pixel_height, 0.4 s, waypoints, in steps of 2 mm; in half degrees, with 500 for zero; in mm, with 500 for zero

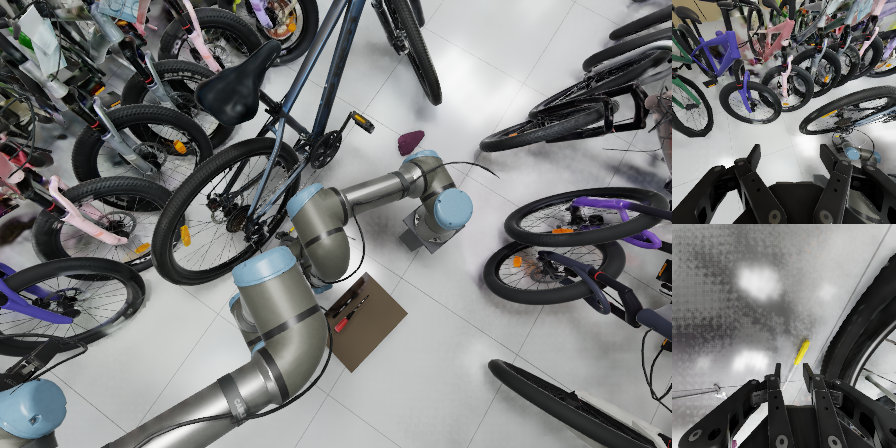R -195 1528 256, 3 88 48, -90 -18 38, 36. L -593 709 -121, -29 88 36, 78 0 62, 88. Camera 1579, 0 98 20, 100 0 0

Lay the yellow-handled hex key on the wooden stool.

R292231014500502500499 L036355435500500500500
